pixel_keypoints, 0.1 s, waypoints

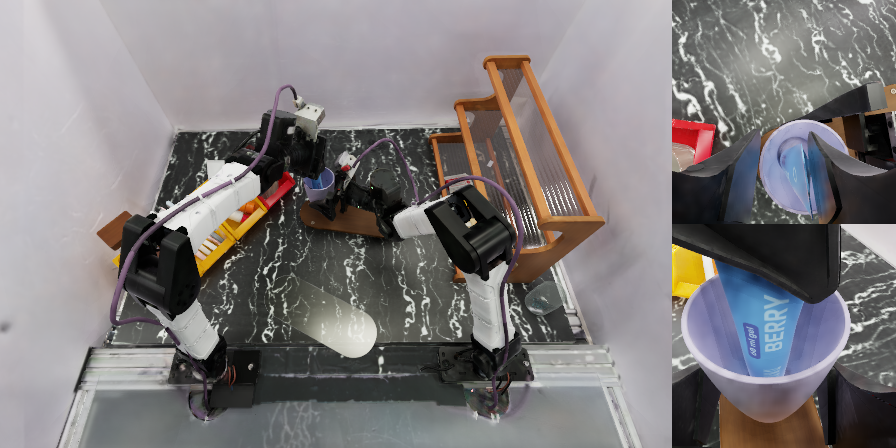R -44 -84 909, -91 -31 27, 40 -79 46, 71. L -48 -152 852, 47 -32 82, 86 38 -35, 34. Camera 849, -2 -51 -86

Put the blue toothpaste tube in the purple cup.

R526472501479463510487442490 L452422501491414499470402502
